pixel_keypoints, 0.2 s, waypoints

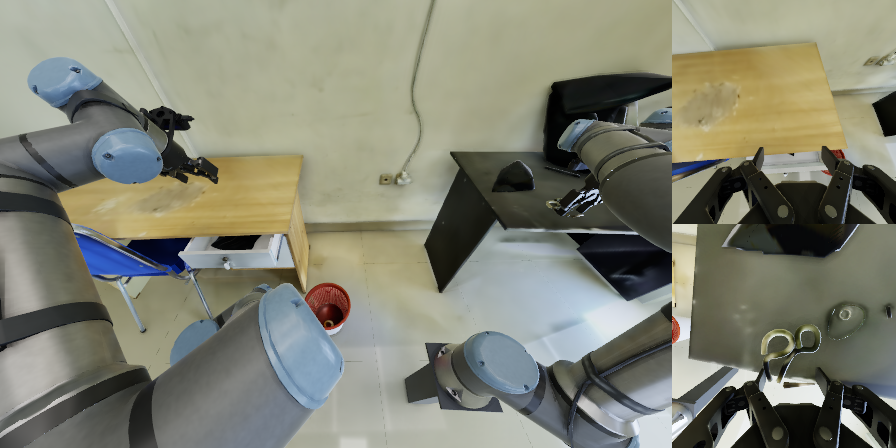R 823 -40 707, 2 70 72, 99 -13 9, 78. L -394 -127 592, 1 26 96, 100 3 -2, 88. Camera 548, -3 -70 -72

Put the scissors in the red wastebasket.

R729434497690480498712475496
